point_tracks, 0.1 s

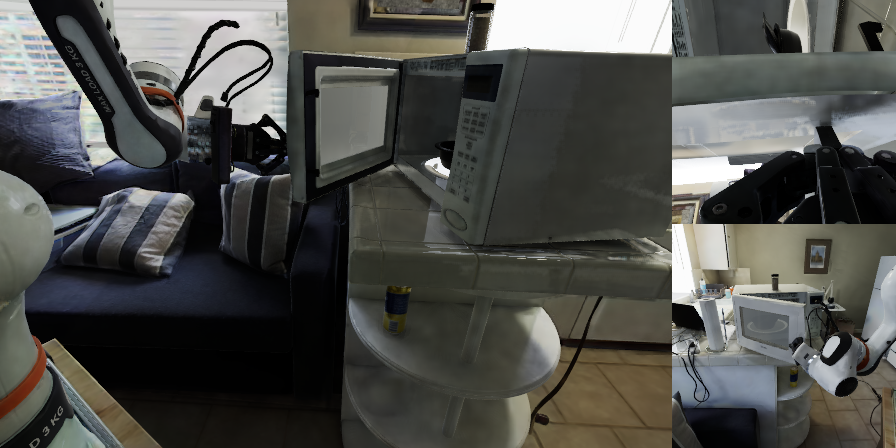R -79 -163 709, 94 0 34, -14 91 38, 0. Camera 863, 3 -90 -43
0: (241.2, 143.3, 0.668)
1: (299.6, 143.4, 0.705)
2: (298.7, 152.7, 0.713)

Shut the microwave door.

0: (253.6, 144.6, 0.642)
1: (312.9, 144.6, 0.683)
2: (311.8, 154.2, 0.691)
